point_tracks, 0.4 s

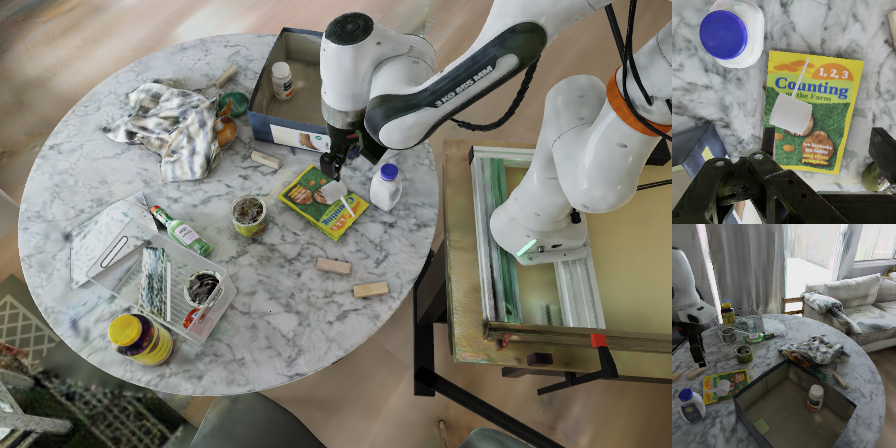R 20 -123 954, 1 46 89, -56 74 -38, 71. Camera 992, 0 -45 -89
0: (346.3, 128.5, 0.847)
1: (357.1, 150.8, 0.971)
2: (333.3, 180.7, 0.937)

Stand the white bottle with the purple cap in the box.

0: (381.8, 122.4, 0.852)
1: (390.9, 144.3, 0.977)
2: (361.4, 174.4, 0.943)
